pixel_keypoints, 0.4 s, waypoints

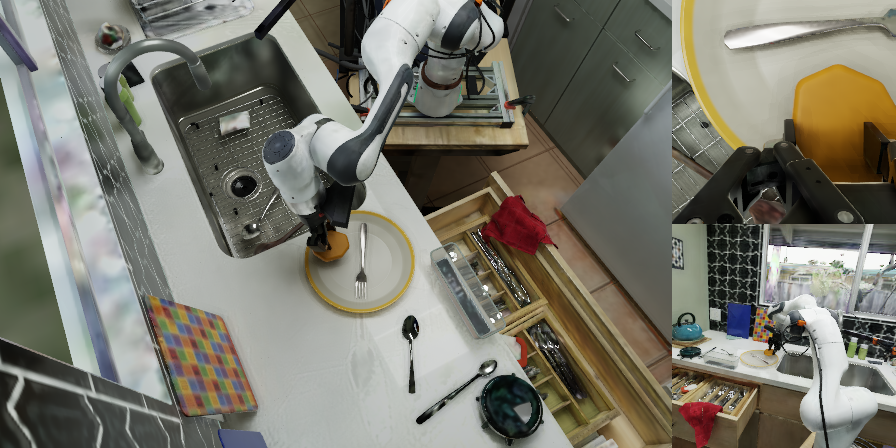R -16 35 1188, 27 53 81, -19 85 -49, 51. Camera 1382, 0 -45 -89

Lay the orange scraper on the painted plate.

R483499510498526503497543519
